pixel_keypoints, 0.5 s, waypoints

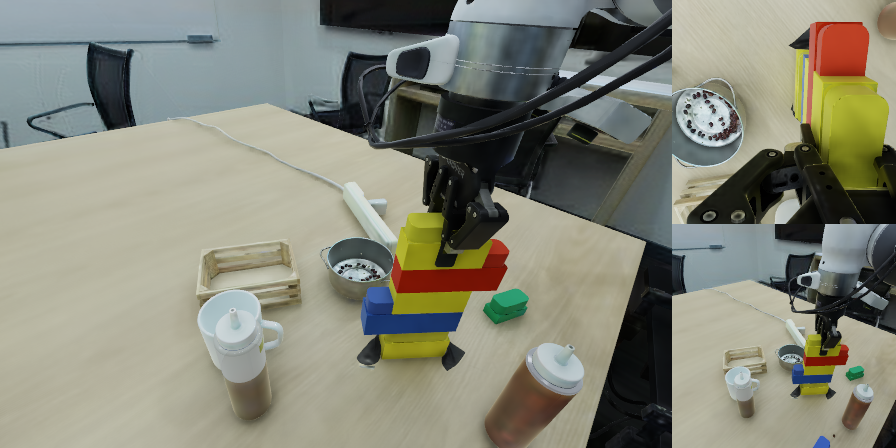R 120 27 359, -5 82 56, 9 57 -82, 31. Camera 420, 4 -82 -57

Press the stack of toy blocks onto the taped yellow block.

R631387507599527472605544544
